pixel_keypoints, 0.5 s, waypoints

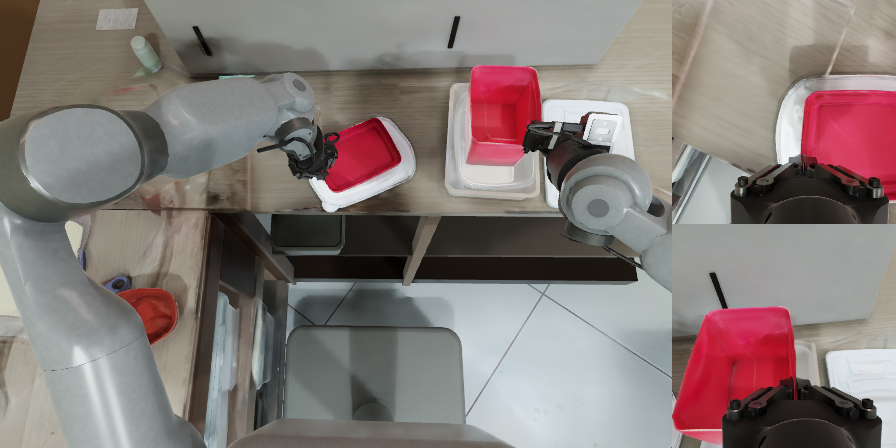R 351 -178 824, 8 -47 88, 100 8 -5, 5. L -25 -94 953, 16 24 96, 87 -48 -3, 3. Camera 918, -7 -30 -95

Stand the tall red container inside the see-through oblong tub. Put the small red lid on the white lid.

R725381500696348500707350500 L474397500491427500484433500
